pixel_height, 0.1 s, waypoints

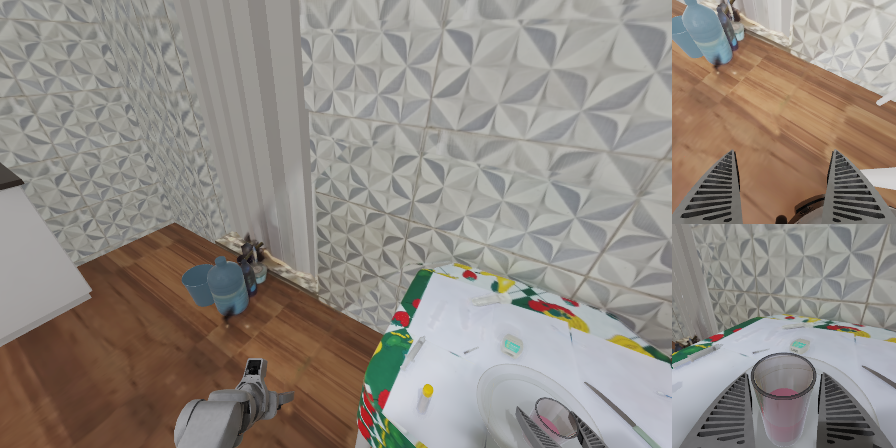R 416 614 245, 7 37 93, 100 0 -8, 91. L -194 844 396, 2 86 51, 100 -2 -1, 119. Base. Camera 692, 0 54 84, 100 0 0

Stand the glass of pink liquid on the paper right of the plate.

R548418078500500500478 B499500500
